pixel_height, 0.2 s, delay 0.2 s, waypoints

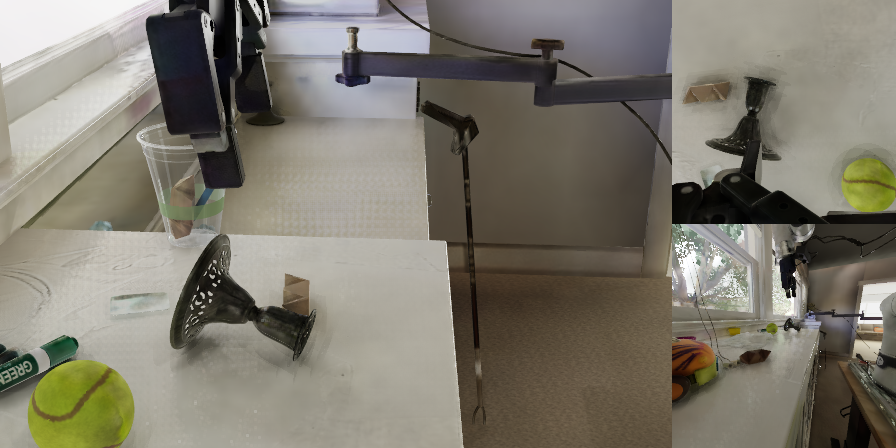R -56 149 514, 12 97 21, -10 22 -97, 88. Camera 344, 0 36 93, 100 0 0

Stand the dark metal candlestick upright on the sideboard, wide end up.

R238175155492502498500
